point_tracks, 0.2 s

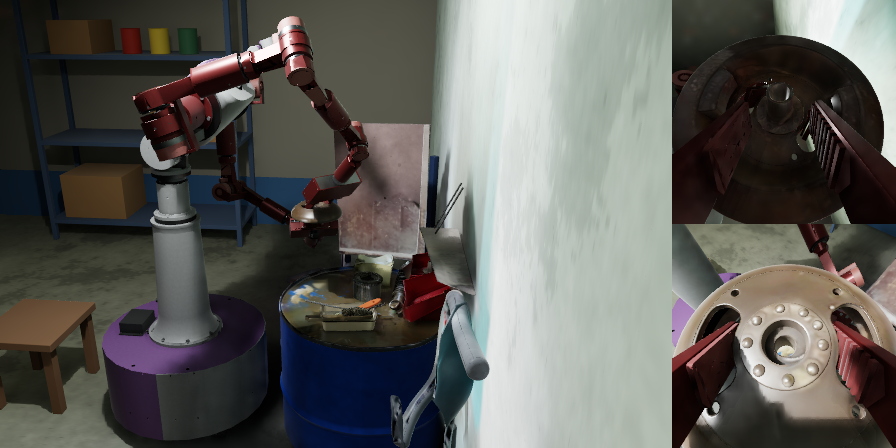R -61 -56 1868, -43 47 77, 80 -20 57, 57. L -65 -27 1914, 10 -32 -94, 99 -5 13, 38. Camera 923, 0 -94 -34
0: (332.7, 186.6, 1.776)
1: (306.5, 208.6, 1.846)
2: (326.4, 204.2, 1.890)
10: (313.5, 227.5, 2.027)
11: (324.9, 215.3, 1.918)
12: (307.1, 216.2, 1.910)

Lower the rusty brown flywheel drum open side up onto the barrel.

0: (332.7, 186.7, 1.776)
1: (311.9, 207.5, 1.858)
2: (321.2, 205.4, 1.878)
10: (314.0, 225.7, 2.009)
11: (325.5, 213.5, 1.900)
12: (307.6, 214.4, 1.893)
